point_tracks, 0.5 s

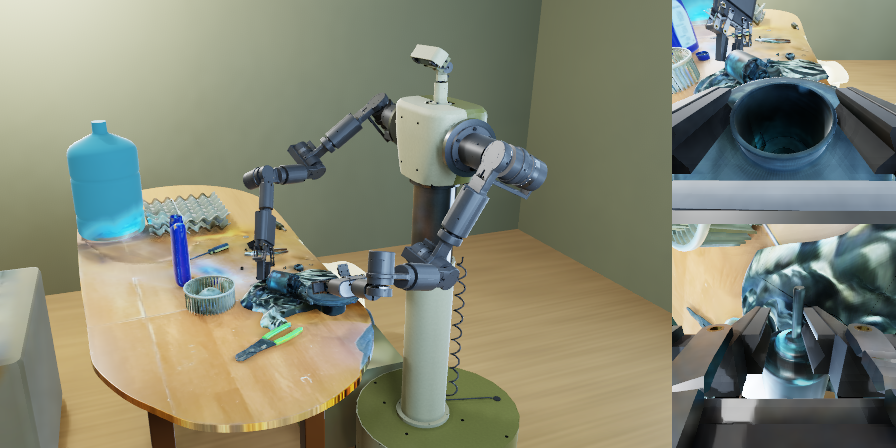R -224 163 1921, 0 96 -29, 28 28 92, 25. L -11 161 1719, -32 3 95, 94 -12 32, 73. Camera 871, 0 -94 -34
0: (264.8, 239.4, 1.956)
1: (260.4, 275.4, 1.900)
2: (266.1, 278.4, 1.942)
10: (346.7, 285.5, 1.605)
11: (347.7, 280.1, 1.734)
12: (316.1, 285.1, 1.704)

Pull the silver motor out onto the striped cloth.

0: (265.0, 229.2, 1.963)
1: (260.6, 264.9, 1.907)
2: (266.4, 268.1, 1.950)
10: (346.0, 282.9, 1.605)
11: (340.4, 278.8, 1.727)
12: (322.5, 281.5, 1.710)
